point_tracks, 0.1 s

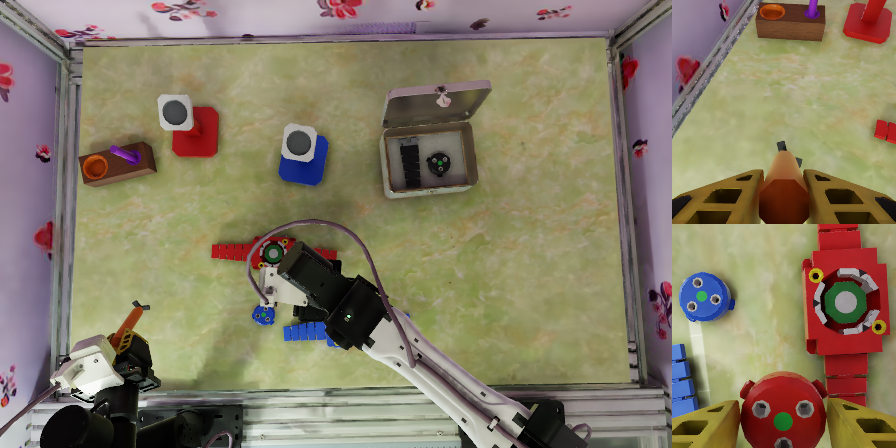R -61 110 769, -42 3 91, 9 -99 8, 42. L -342 179 680, -26 -72 64, 95 -32 3, 18. Camera 862, 0 -9 -100
0: (328.9, 292.5, 0.660)
1: (300.5, 302.2, 0.766)
2: (303.7, 268.0, 0.771)
10: (115.9, 411.6, 0.602)
11: (133.0, 332.4, 0.680)
12: (110.2, 340.0, 0.679)

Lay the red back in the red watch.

0: (307.0, 279.2, 0.667)
1: (281.8, 279.0, 0.776)
2: (291.0, 255.1, 0.779)
10: (115.9, 411.7, 0.602)
11: (128.5, 333.9, 0.680)
12: (114.5, 338.6, 0.679)
